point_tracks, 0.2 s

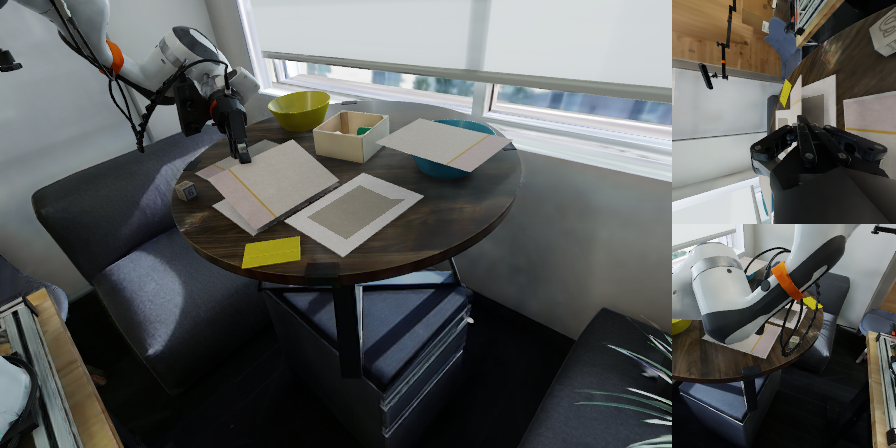R -185 -131 725, 37 80 -47, -18 56 81, 2. Camera 382, -11 -79 -60
0: (230.8, 120.0, 0.782)
1: (244.5, 155.4, 0.716)
2: (244.8, 163.1, 0.734)

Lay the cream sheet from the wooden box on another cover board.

0: (231.3, 123.0, 0.785)
1: (245.0, 159.0, 0.720)
2: (245.3, 166.0, 0.737)
